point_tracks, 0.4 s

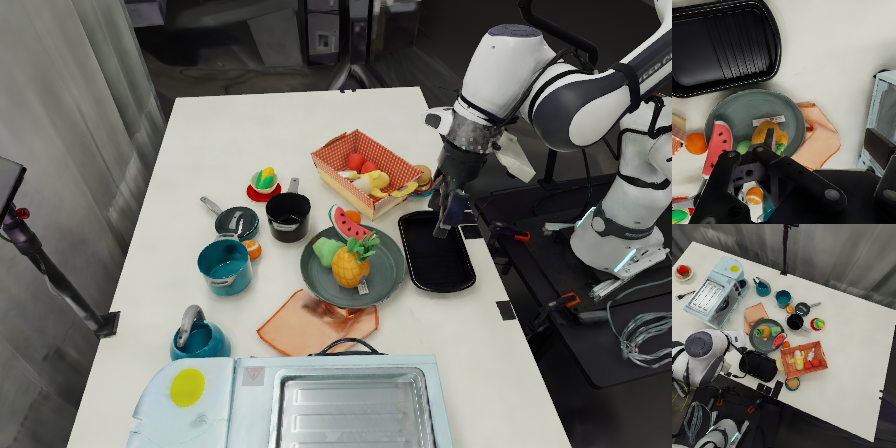R 187 -3 797, -19 78 59, -7 59 -81, 89. Camera 843, 0 -67 -74
0: (458.4, 167.5, 0.726)
1: (431.9, 206.3, 0.841)
2: (439.0, 240.2, 0.753)

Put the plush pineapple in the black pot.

0: (427.4, 165.6, 0.766)
1: (400.9, 201.0, 0.881)
2: (404.0, 233.1, 0.794)
